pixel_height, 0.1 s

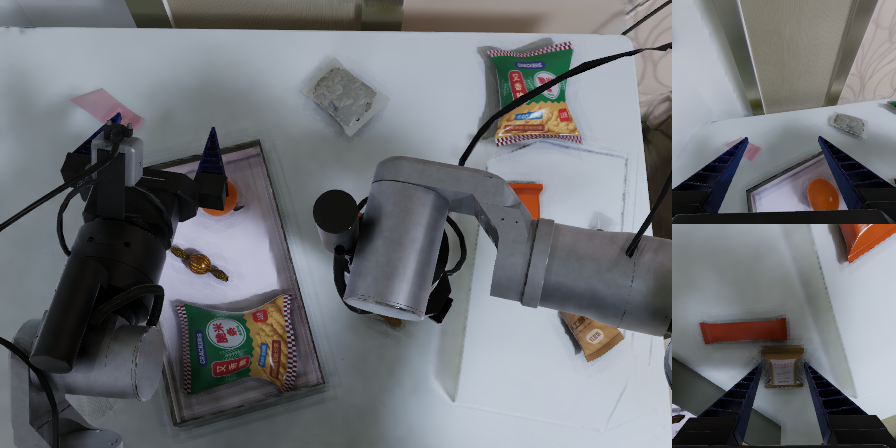R 65 896 188, 7 99 12, 85 0 -53, 62. L -187 806 348, 14 28 95, 99 3 -15, 103. Camera 913, 0 96 28, 100 0 0

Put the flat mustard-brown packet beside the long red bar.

R393288016500500500502
